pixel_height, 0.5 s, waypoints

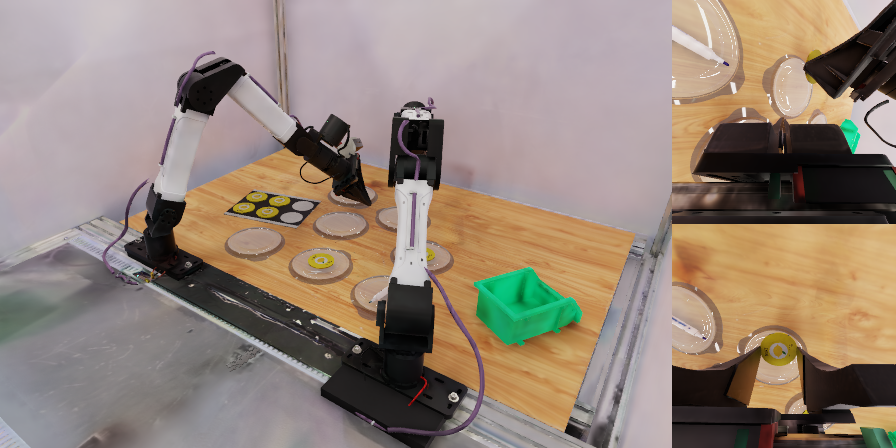R 203 557 1170, 22 83 51, 92 1 -40, 58. L 78 560 1137, 74 63 23, 67 -64 -39, 0. Camera 621, 0 49 87, 100 0 0

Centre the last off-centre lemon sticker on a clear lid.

R406201048491466501494
